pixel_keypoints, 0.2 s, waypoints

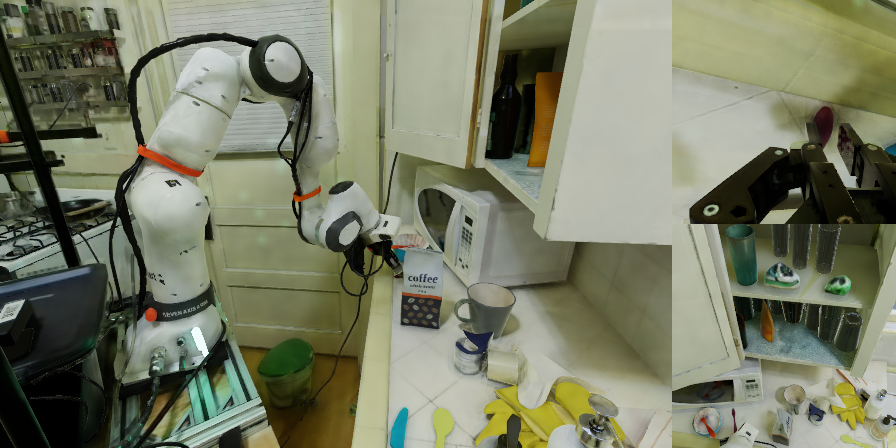R 192 141 996, 53 68 50, -23 -46 86, 21. Camera 529, -4 -93 -37

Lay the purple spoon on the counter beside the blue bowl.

R545530503568575499560560509
